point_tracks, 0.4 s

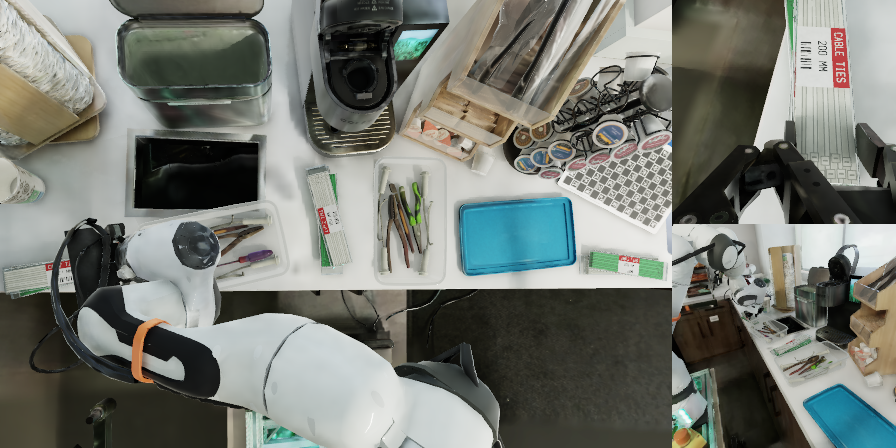R -448 80 777, -75 15 65, -18 -98 3, 48. Camera 891, 16 -6 -98
0: (129.0, 259.9, 0.699)
1: (106.0, 283.2, 0.776)
2: (100.3, 248.3, 0.778)

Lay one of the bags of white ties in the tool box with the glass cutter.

0: (139.8, 255.3, 0.644)
1: (112.1, 270.2, 0.721)
2: (109.4, 254.7, 0.722)
